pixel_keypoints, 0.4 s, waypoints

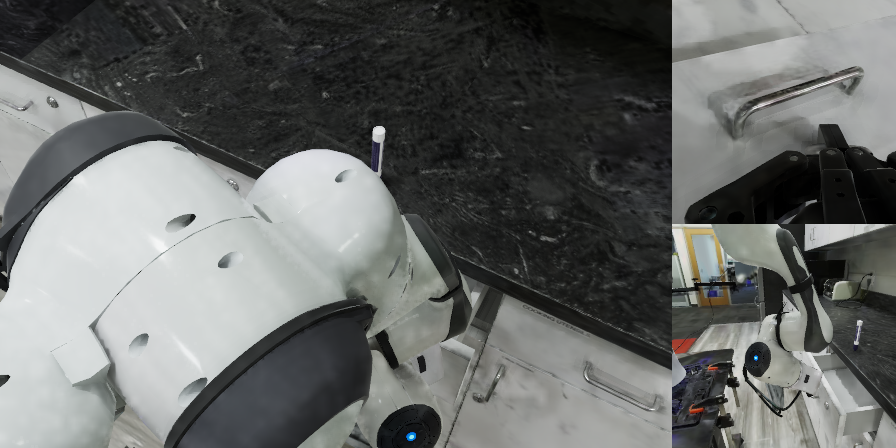R 6 140 1013, -19 -19 96, -82 -52 -26, 0. Camera 814, 0 -59 -81

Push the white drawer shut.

R557624571547570557538559556
